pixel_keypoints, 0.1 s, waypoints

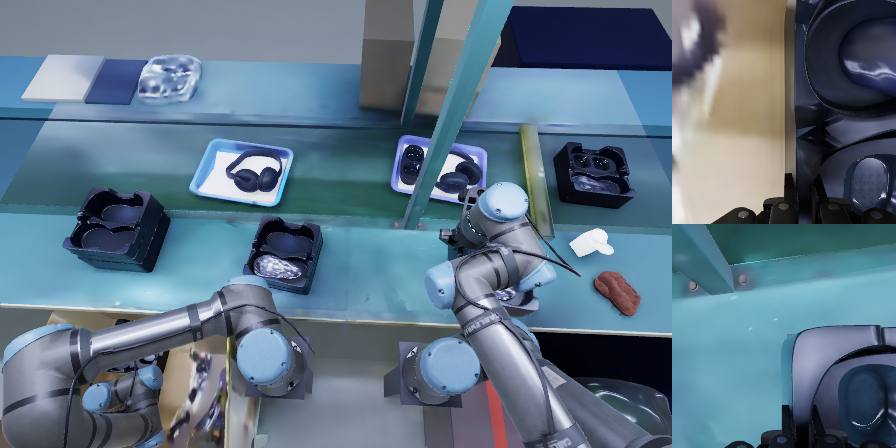R 322 57 924, 7 30 95, 98 15 -12, 11. L -681 630 1271, -2 47 88, -100 1 -3, 11. Camera 1068, -1 -46 -89

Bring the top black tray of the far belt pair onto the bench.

R625509513610528511618530512 L297758500309760500315760500
